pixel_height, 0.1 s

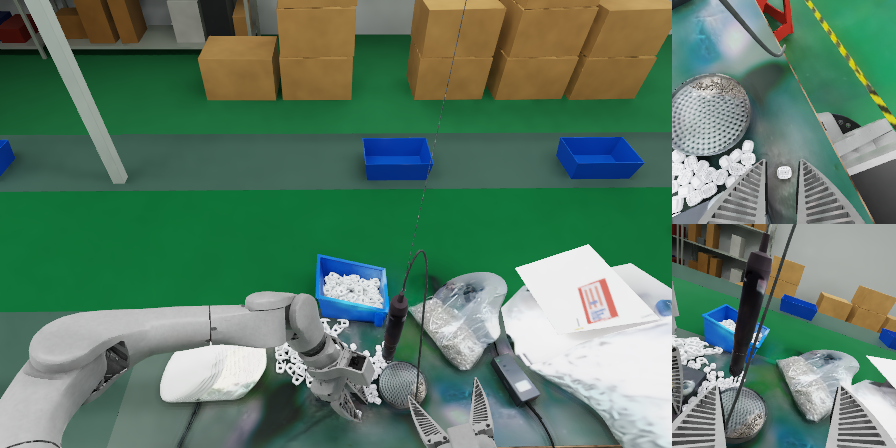R 215 809 329, -3 39 92, 95 -28 15, 119. L 57 948 352, 39 91 -16, -37 0 -93, 32. Camera 984, 1 72 70, 100 -1 0

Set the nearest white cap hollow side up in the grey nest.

L359410034500499500495
